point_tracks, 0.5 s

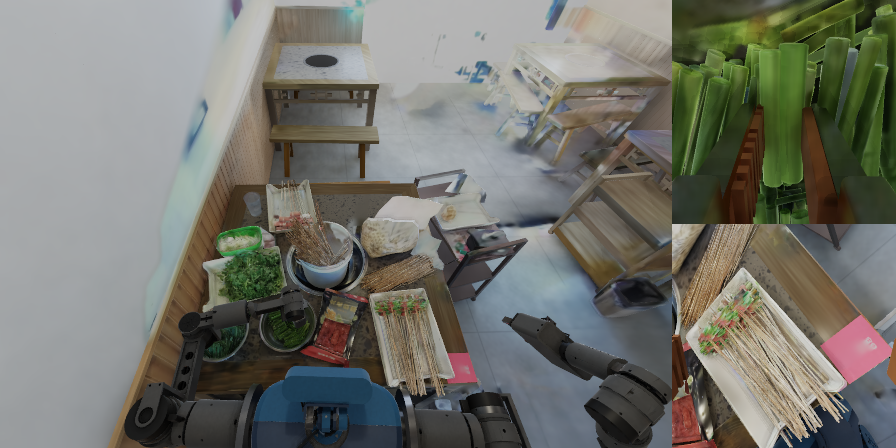R 474 276 719, -2 10 99, 75 66 -5, 68. L -169 374 1137, -8 55 83, 50 75 -44, 12. Camera 1147, 2 -64 -77
0: (556.1, 346.0, 0.600)
1: (505.3, 318.9, 0.721)
2: (531.9, 341.9, 0.717)
10: (293.4, 306.3, 1.037)
11: (296.5, 318.5, 1.130)
12: (293.1, 311.6, 1.144)

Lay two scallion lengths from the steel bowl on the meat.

0: (556.3, 346.0, 0.600)
1: (505.4, 318.8, 0.721)
2: (531.9, 341.9, 0.717)
10: (293.4, 305.4, 1.028)
11: (296.2, 317.4, 1.122)
12: (293.3, 311.4, 1.134)
